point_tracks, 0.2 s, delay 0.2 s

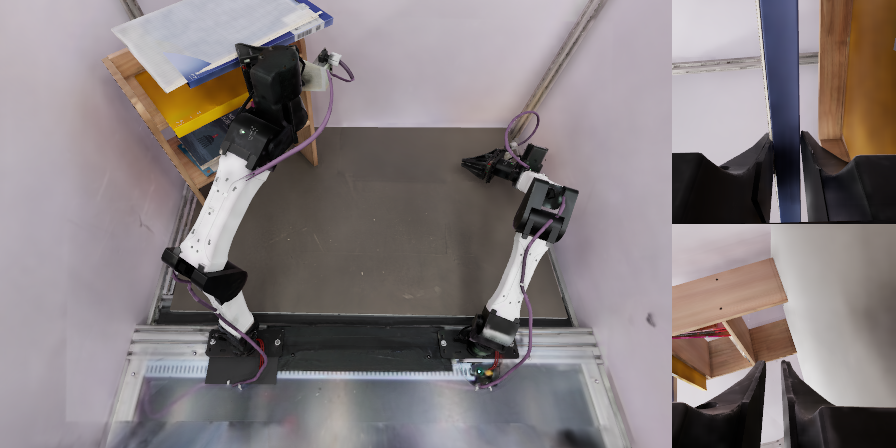R 426 -202 1099, -75 -43 51, 7 71 70, 11. L -166 -314 619, -31 -82 48, 0 50 86, 18. Camera 938, -2 -48 -88
0: (502.7, 175.4, 1.038)
1: (467.1, 158.2, 1.088)
2: (465.1, 166.2, 1.110)
10: (258.9, 95.1, 0.562)
11: (248.0, 63.1, 0.636)
12: (243.2, 43.7, 0.603)

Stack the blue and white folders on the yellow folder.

0: (502.7, 175.4, 1.038)
1: (467.1, 158.2, 1.088)
2: (465.1, 166.4, 1.110)
10: (258.8, 95.3, 0.562)
11: (247.3, 58.4, 0.628)
12: (244.8, 48.2, 0.611)
